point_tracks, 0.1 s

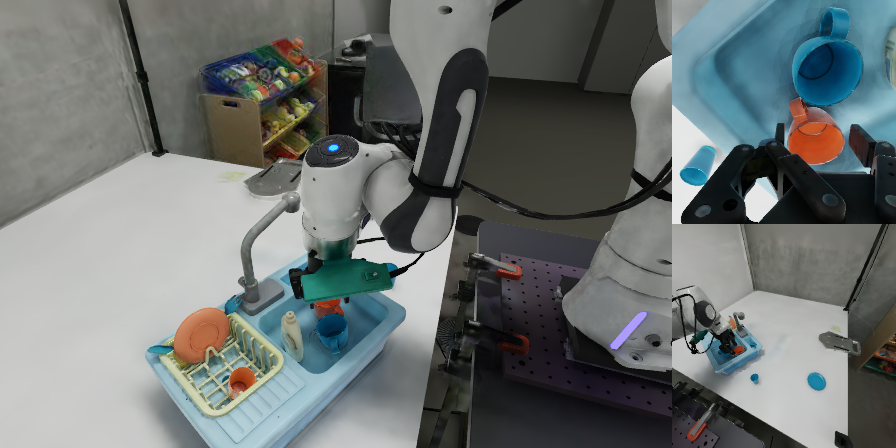R -14 146 743, -2 71 71, -98 13 -16, 64. Camera 640, 0 -82 -57
0: (329.6, 260.2, 0.658)
1: (350.0, 296.9, 0.750)
2: (307.0, 304.0, 0.736)

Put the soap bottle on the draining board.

0: (337.9, 240.7, 0.600)
1: (355.7, 282.9, 0.693)
2: (314.5, 297.3, 0.666)
